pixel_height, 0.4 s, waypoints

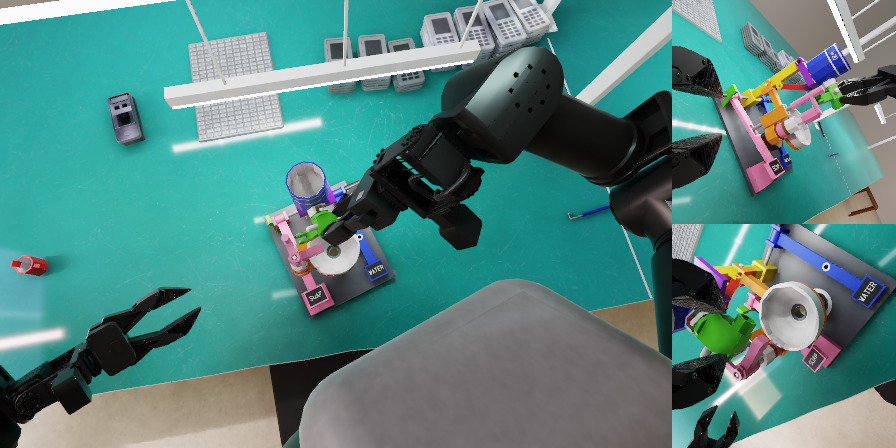R -9 618 174, -51 86 -6, -39 -29 -87, 40. L -267 710 53, 79 28 54, 37 48 -79, 36. Camera 861, 0 96 27, 100 0 0

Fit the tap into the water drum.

R332223241486502530460 L190301152500500500501
